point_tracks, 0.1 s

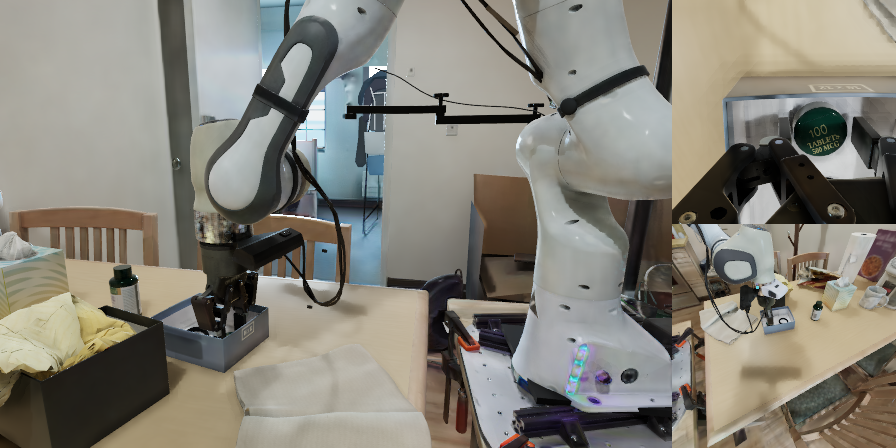R -176 185 690, 0 97 23, -40 21 -89, 50. Camera 363, 1 -97 -23
0: (226.5, 266.9, 0.663)
1: (243.1, 326.3, 0.721)
2: (216.9, 345.0, 0.659)

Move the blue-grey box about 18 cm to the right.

0: (226.3, 238.4, 0.663)
1: (243.7, 299.5, 0.724)
2: (215.6, 317.0, 0.657)
